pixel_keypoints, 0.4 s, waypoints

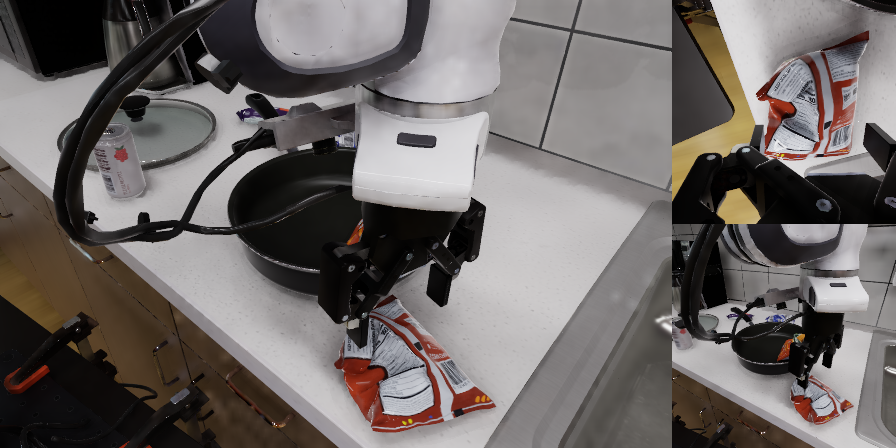R 54 84 437, -2 81 59, 84 -31 44, 84. Camera 423, 0 -80 -60

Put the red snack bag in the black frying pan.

R581501543523693545608626533
